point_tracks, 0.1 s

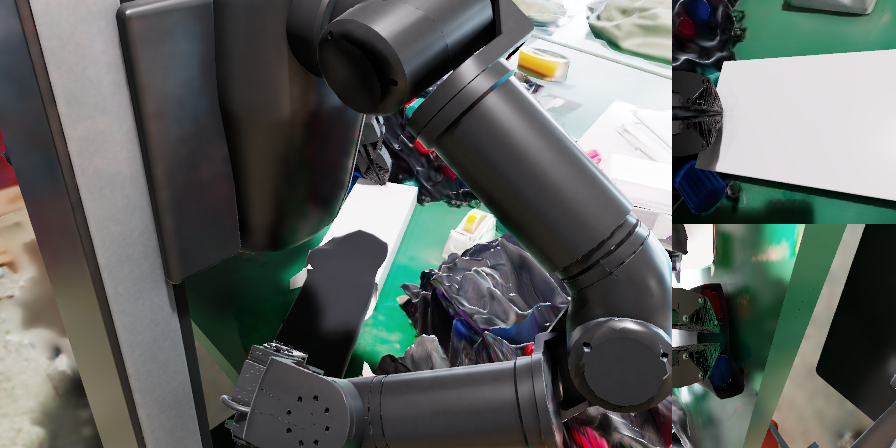R -51 212 900, 8 17 98, -95 -30 13, 9. L 94 -88 1300, 36 70 62, -91 12 40, 0. Camera 716, 0 -82 -57
0: (286.8, 382.0, 0.782)
1: (309.7, 379.1, 0.898)
2: (290.2, 372.3, 0.902)
10: (362.3, 133.7, 1.226)
11: (377.7, 181.0, 1.304)
12: (387.0, 179.6, 1.296)

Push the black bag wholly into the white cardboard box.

0: (286.2, 382.7, 0.782)
1: (306.2, 379.3, 0.898)
2: (292.8, 374.7, 0.901)
10: (361.4, 136.3, 1.226)
11: (376.2, 184.0, 1.304)
12: (385.4, 182.7, 1.296)
